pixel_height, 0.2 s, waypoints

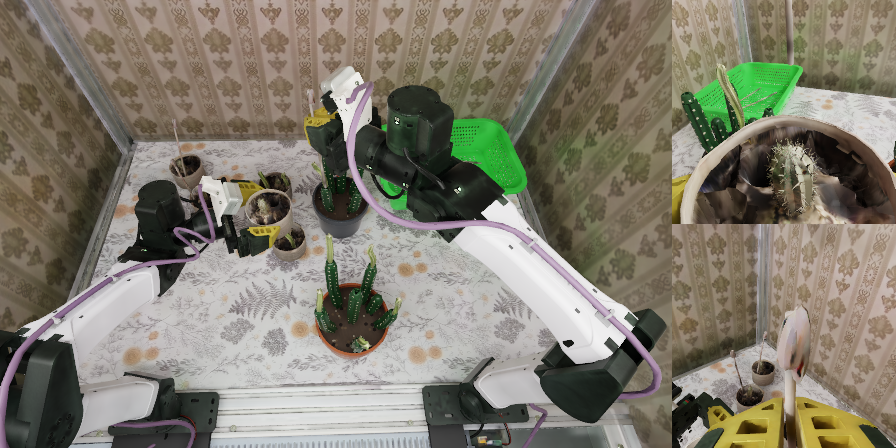R -27 391 429, -75 15 65, 64 -10 76, 4. L -119 585 398, 92 11 37, 37 1 -93, 82. Camera 840, 1 84 54, 100 -2 0

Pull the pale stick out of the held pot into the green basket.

R327133420496499485496 L268211254500500500489
